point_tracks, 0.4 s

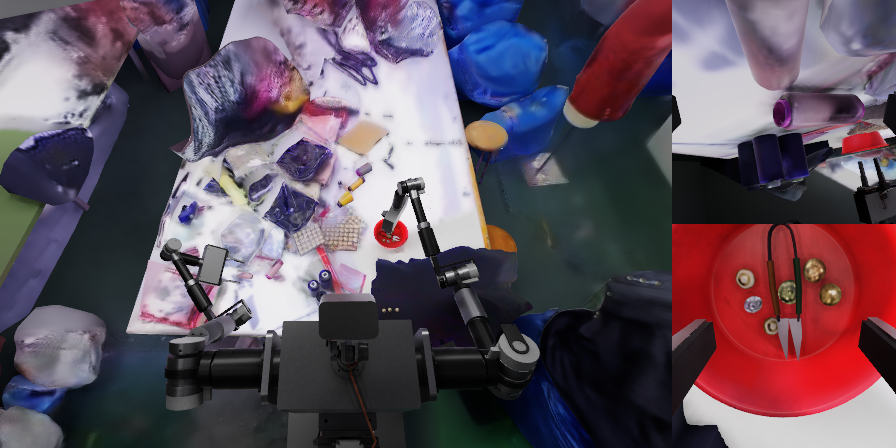R 244 14 1508, 2 50 87, 50 -76 42, 60. L -410 205 1460, 78 30 55, 13 -93 33, 82. Camera 1415, -2 -50 -87
0: (395.3, 212.8, 1.404)
1: (387.6, 234.2, 1.491)
2: (395.5, 220.3, 1.525)
10: (211.8, 265.4, 1.394)
11: (242.1, 260.5, 1.477)
12: (236.7, 284.0, 1.442)

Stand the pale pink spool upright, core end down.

0: (395.3, 212.8, 1.404)
1: (387.7, 234.1, 1.491)
2: (395.5, 220.2, 1.525)
10: (211.9, 265.5, 1.395)
11: (242.0, 261.2, 1.476)
12: (237.0, 283.4, 1.444)
